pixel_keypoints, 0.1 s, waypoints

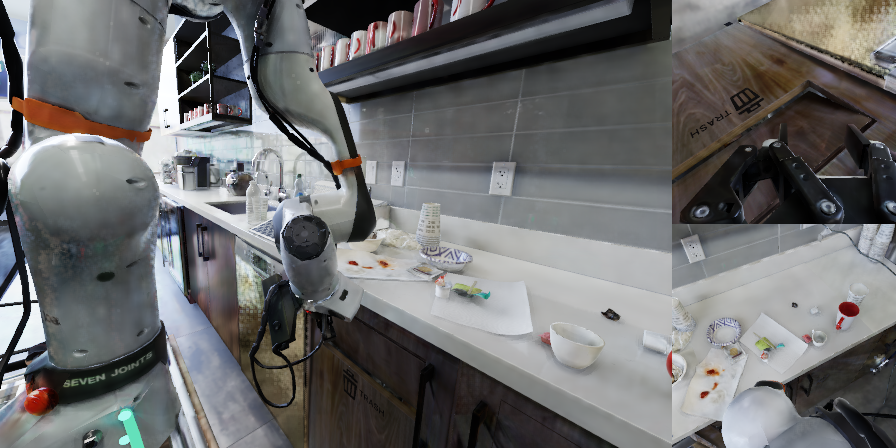R -29 234 652, 4 64 77, -30 -73 62, 55. Camera 289, 3 -98 -21

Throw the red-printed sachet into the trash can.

R474559562476630518473588539
